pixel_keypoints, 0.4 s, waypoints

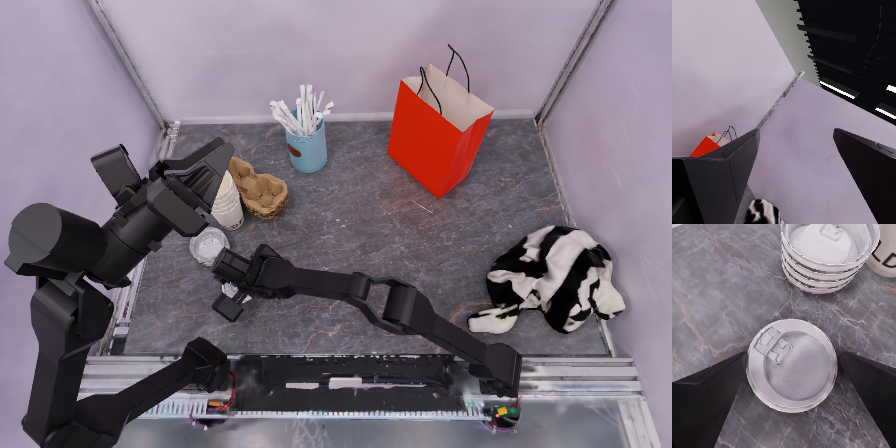R -234 142 1014, -46 12 88, 54 -75 39, 85. L -137 -87 489, 69 -72 8, 39 27 -88, 68. Camera 971, -4 -49 -87

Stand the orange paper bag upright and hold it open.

R427566452403582466419553449 L311498501391397496380384505
